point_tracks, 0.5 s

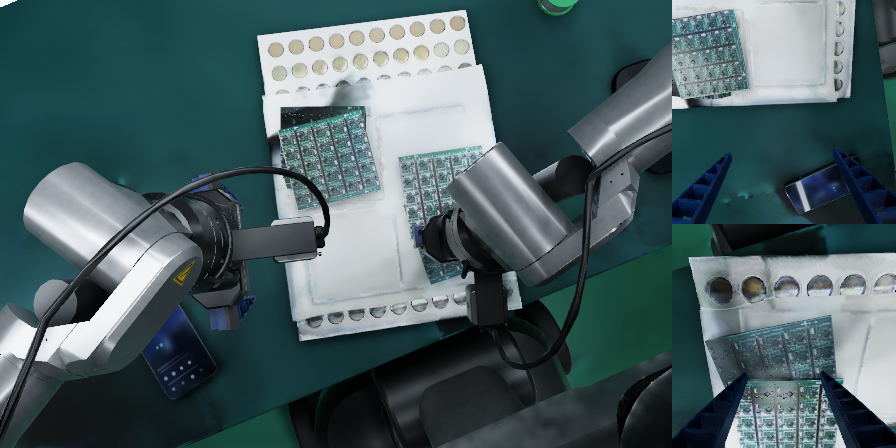R 160 14 842, 1 9 100, -99 15 0, 72. L -110 34 743, 21 6 98, 15 99 -9, 101. Camera 877, -1 -9 -100
0: (476.2, 227.2, 0.722)
1: (491.6, 229.7, 0.842)
2: (422.7, 240.1, 0.842)
10: (197.6, 251.5, 0.626)
11: (248.1, 304.7, 0.738)
12: (234.3, 201.8, 0.748)

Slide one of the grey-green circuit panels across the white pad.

0: (472.5, 201.2, 0.725)
1: (488.4, 207.4, 0.845)
2: (419.3, 217.4, 0.845)
10: (197.2, 251.5, 0.626)
11: (247.7, 304.6, 0.738)
12: (233.8, 201.6, 0.748)
